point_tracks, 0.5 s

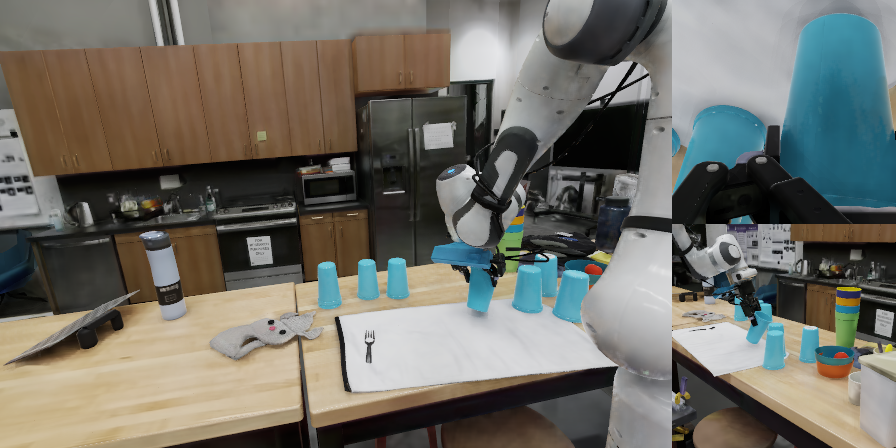R 395 156 881, 40 81 43, -70 -4 71, 67. Camera 494, -9 -97 -25
0: (471.7, 246.9, 0.829)
1: (498.2, 284.0, 0.850)
2: (465.4, 278.8, 0.912)

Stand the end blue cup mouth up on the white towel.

0: (469.1, 261.9, 0.790)
1: (493.5, 285.2, 0.844)
2: (475.3, 282.3, 0.878)
